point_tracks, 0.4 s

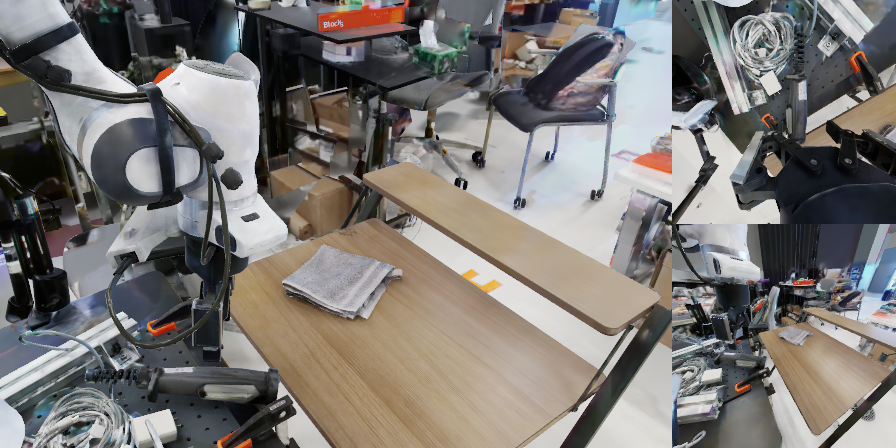R -154 148 699, -11 88 46, -6 -47 88, 78. Camera 686, 0 -85 -53
0: (217.9, 258.9, 0.643)
1: (211.9, 363.6, 0.656)
2: (222.0, 314.2, 0.742)

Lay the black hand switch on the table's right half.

0: (211.4, 261.6, 0.639)
1: (208.8, 366.4, 0.654)
2: (217.7, 315.2, 0.740)
